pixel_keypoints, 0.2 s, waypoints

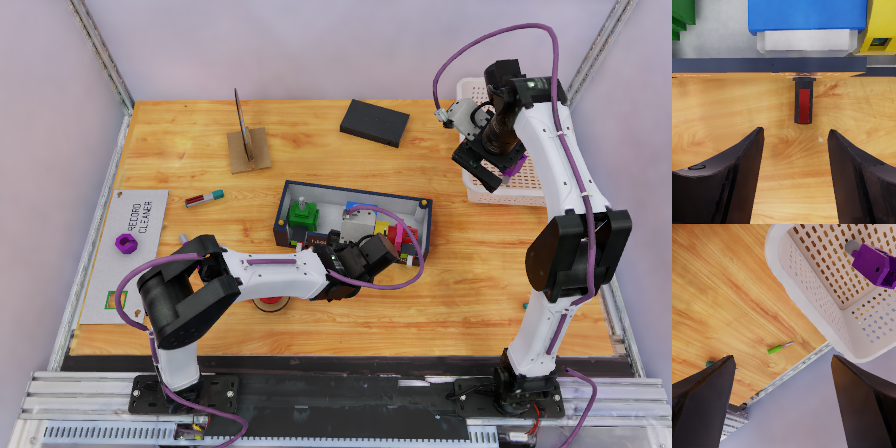R 318 -102 944, 3 26 96, 63 -75 19, 73. L 30 86 1014, 10 -25 96, 99 16 -7, 49. Camera 974, 0 -50 -87

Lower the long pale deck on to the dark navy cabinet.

R682384500647450499675395501 L495585462518555470472552465
